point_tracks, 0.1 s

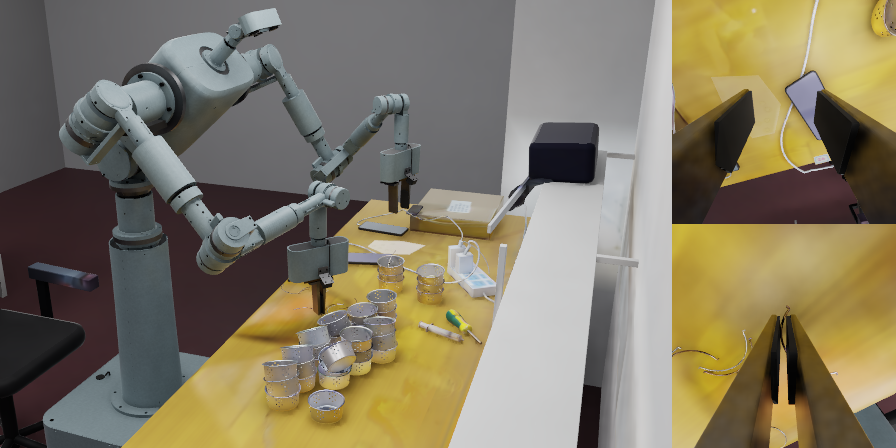R -43 211 1897, 0 94 34, -88 17 -45, 4. L 186 -53 2229, 0 94 34, -64 26 -72, 50. Camera 887, 0 -94 -34
0: (318.5, 264.0, 1.856)
1: (323.3, 307.0, 1.902)
2: (314.8, 309.0, 1.891)
10: (400.3, 166.7, 2.189)
11: (392.1, 208.9, 2.204)
12: (405.9, 203.2, 2.254)

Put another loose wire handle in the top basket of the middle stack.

0: (324.0, 258.8, 1.851)
1: (331.1, 302.6, 1.892)
2: (324.2, 304.7, 1.883)
10: (400.3, 166.8, 2.189)
11: (392.0, 209.0, 2.204)
12: (405.9, 203.3, 2.254)
